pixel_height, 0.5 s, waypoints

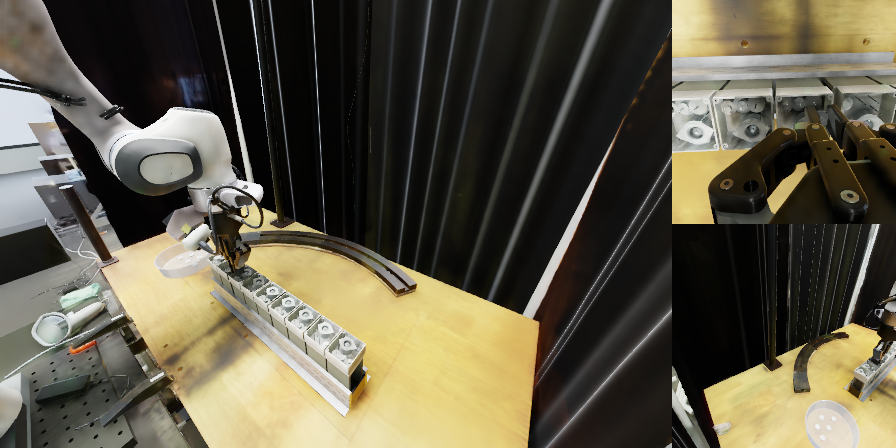R -249 372 461, -1 100 0, -78 0 63, 14. Camera 501, -1 48 87, 100 2 0

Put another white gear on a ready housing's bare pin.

R237268129500500500513
